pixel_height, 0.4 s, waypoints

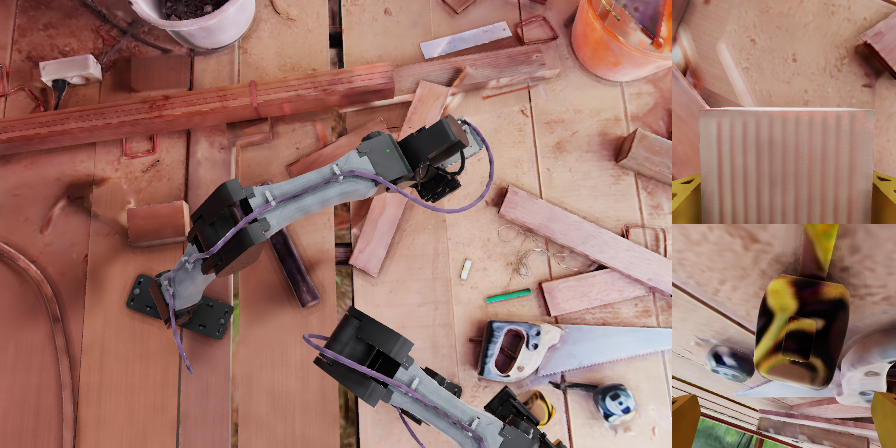R 337 1009 -131, 52 84 16, -64 25 73, 86. L 186 971 320, 47 83 29, 48 3 -88, 68. Camera 1097, 0 98 21, 100 0 0

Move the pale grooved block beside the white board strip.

R533425101498503498499 L466190073488475506459
